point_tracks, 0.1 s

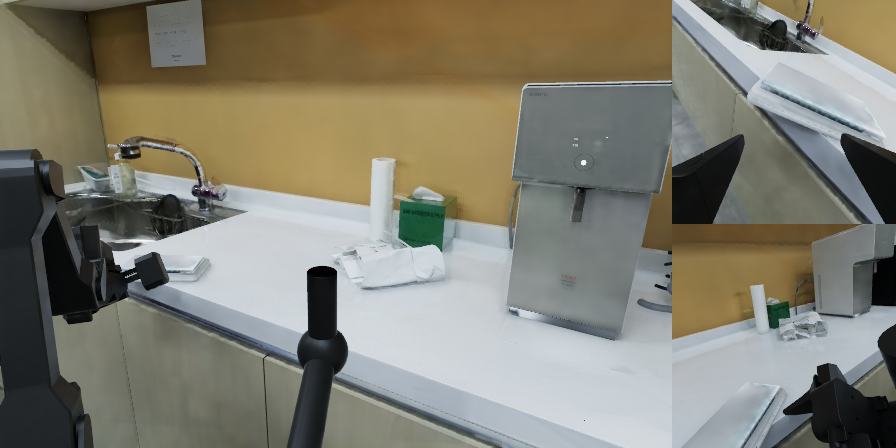R -405 120 856, -6 8 100, 92 -39 9, 85. Camera 381, 0 -96 -29
0: (101.0, 289.4, 0.736)
1: (104.2, 295.7, 0.851)
2: (155.6, 274.3, 0.860)

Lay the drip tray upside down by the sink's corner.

0: (101.9, 285.7, 0.737)
1: (104.8, 291.1, 0.852)
2: (158.5, 278.4, 0.860)
